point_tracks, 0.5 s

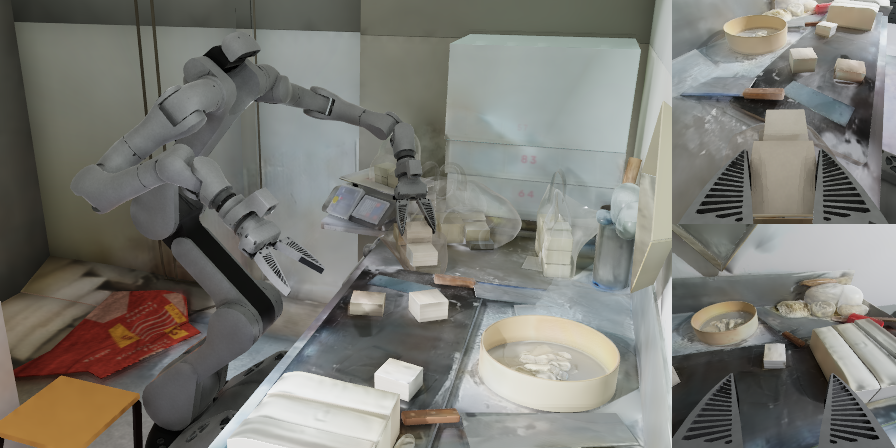R -70 119 1496, 71 67 -22, -53 29 -80, 118. L 251 19 2119, 10 91 -41, -99 5 -14, 89. Camera 861, 0 -94 -34
0: (265.9, 241.5, 1.522)
1: (321.2, 268.1, 1.551)
2: (285.1, 290.8, 1.440)
10: (412.0, 195.3, 2.168)
11: (400.5, 231.1, 2.112)
12: (435.1, 229.2, 2.127)

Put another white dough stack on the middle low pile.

0: (265.9, 241.5, 1.522)
1: (321.3, 268.0, 1.551)
2: (284.9, 290.9, 1.440)
10: (411.6, 199.5, 2.172)
11: (404.6, 235.0, 2.118)
12: (429.9, 233.7, 2.129)
